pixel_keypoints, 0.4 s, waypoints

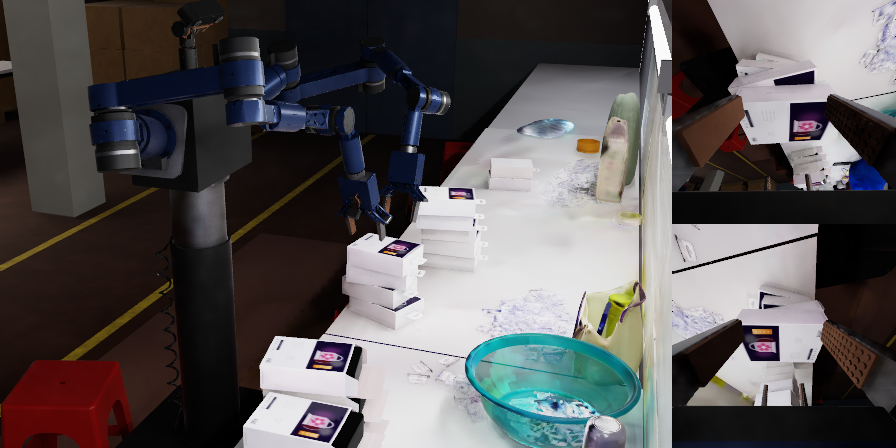R 79 29 1933, 18 79 58, -85 -17 49, 75. L 167 -10 2081, -13 99 5, 84 14 -52, 75. Camera 946, 0 -94 -34

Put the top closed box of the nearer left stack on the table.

R524466503541527508522521497 L569434502577503503549497501
